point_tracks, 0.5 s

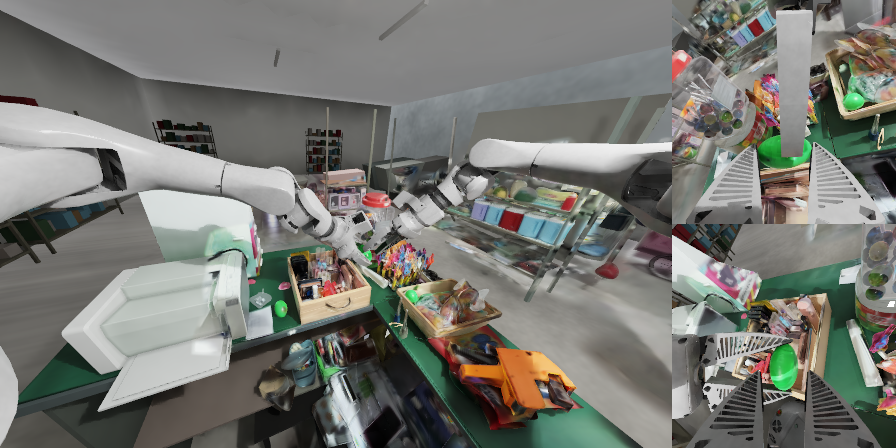R 125 86 637, -64 61 47, 71 24 67, 58. L 96 103 657, 51 40 76, 29 76 -58, 70. Base. Camera 566, 4 -91 -41
0: (401.6, 228.3, 0.581)
1: (366.1, 247.6, 0.611)
2: (379.3, 251.1, 0.663)
10: (347.8, 242.5, 0.565)
11: (368.6, 265.0, 0.630)
12: (358.9, 243.0, 0.683)
base: (0.000, 0.000, 0.000)

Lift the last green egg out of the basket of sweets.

0: (425.3, 235.1, 0.566)
1: (391.7, 258.6, 0.603)
2: (403.3, 260.1, 0.642)
10: (328.5, 238.1, 0.560)
11: (346.0, 265.2, 0.624)
12: (338.6, 244.7, 0.679)
